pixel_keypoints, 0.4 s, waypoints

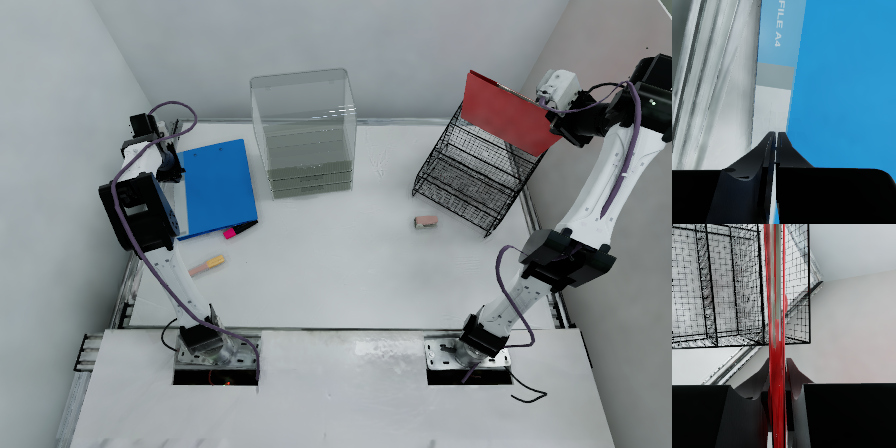R 459 -203 771, -27 -31 91, 52 -84 -13, 6. L -470 -137 1084, -19 0 98, 93 -33 18, 0. Camera 965, 0 -48 -88

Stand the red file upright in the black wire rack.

R770364504713364504720352506
